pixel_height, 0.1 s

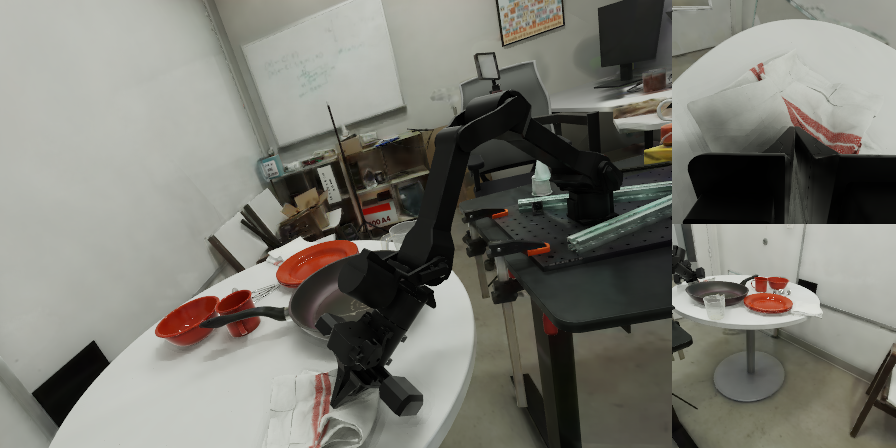R -118 384 373, -76 59 -27, -53 -32 79, 0. Camera 414, -10 31 95, 95 30 0

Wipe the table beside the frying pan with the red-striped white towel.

R347399032500501501500
